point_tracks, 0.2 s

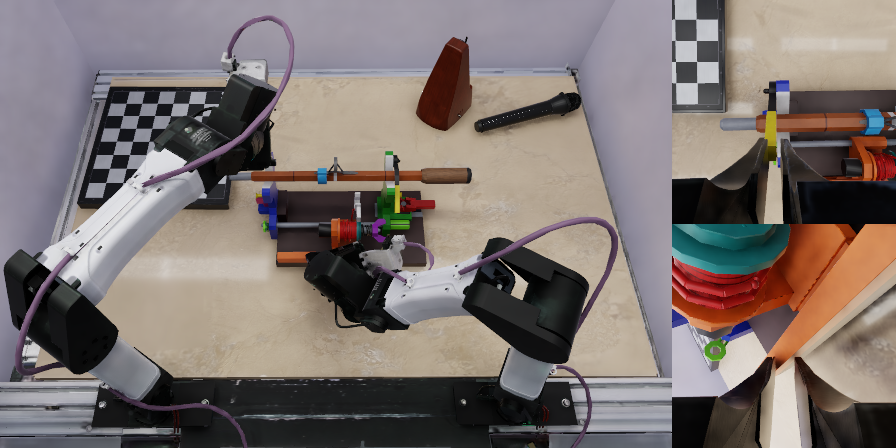R -37 67 1003, -22 -40 89, 34 83 45, 15. L -134 -121 889, 0 -32 95, 100 0 0, 8. Camera 957, -1 -48 -88
0: (329.5, 292.7, 0.896)
1: (312.7, 252.4, 0.995)
2: (319.3, 267.3, 1.011)
10: (242.3, 166.4, 0.775)
11: (263.0, 150.5, 0.889)
12: (246.1, 150.6, 0.889)

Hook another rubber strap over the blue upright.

0: (329.2, 292.2, 0.901)
1: (313.3, 252.8, 1.001)
2: (319.9, 267.3, 1.016)
10: (241.2, 183.1, 0.778)
11: (260.9, 167.8, 0.893)
12: (246.6, 167.8, 0.893)
